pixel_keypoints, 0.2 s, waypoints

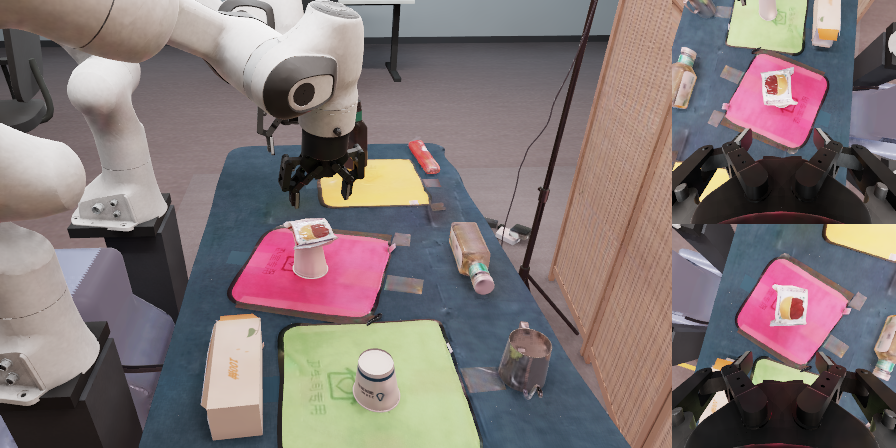R -27 -45 885, -8 73 68, 94 -18 30, 85. L -89 -157 1066, 7 98 19, -98 11 -17, 85. Camera 659, 0 -85 -52

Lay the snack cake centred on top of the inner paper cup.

R489377500455470499513455501 L454304500433394499485387500
